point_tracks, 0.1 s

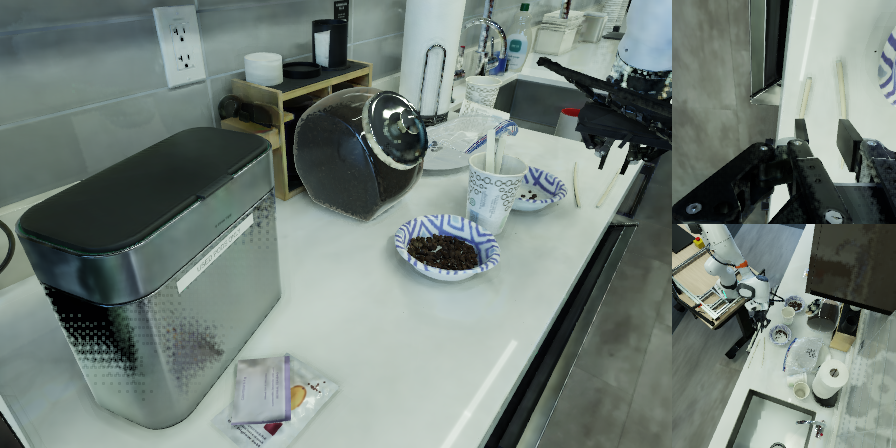R 465 -101 724, 26 56 79, -81 -33 49, 28. Camera 401, 1 -84 -54
0: (635.0, 107.8, 0.629)
1: (630.9, 167.1, 0.712)
2: (598.3, 159.6, 0.736)

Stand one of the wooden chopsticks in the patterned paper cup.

0: (633.1, 112.6, 0.657)
1: (628.7, 172.5, 0.736)
2: (596.9, 164.8, 0.760)
